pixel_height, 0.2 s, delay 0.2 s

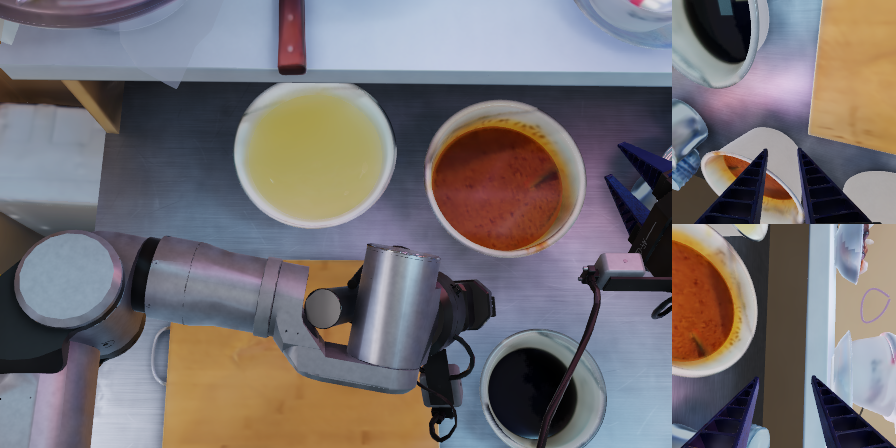R 325 717 263, -41 36 84, -5 -93 37, 53. L 146 831 126, 35 92 15, -93 36 0, 32. Camera 973, 0 97 26, 100 0 0

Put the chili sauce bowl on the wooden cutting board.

R608184197508450428474 L434222155511501507499
